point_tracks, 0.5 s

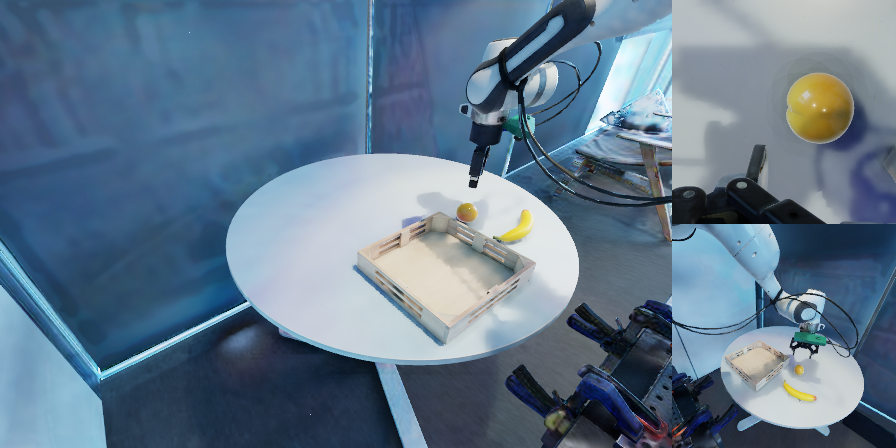R 390 -119 903, 4 83 55, -49 50 -72, 84. Camera 558, -4 -82 -56
0: (484.6, 139.2, 0.837)
1: (478.9, 174.1, 0.941)
2: (472.2, 189.1, 0.866)

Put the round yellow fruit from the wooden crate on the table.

0: (485.0, 137.2, 0.835)
1: (478.8, 171.9, 0.939)
2: (472.2, 187.2, 0.866)
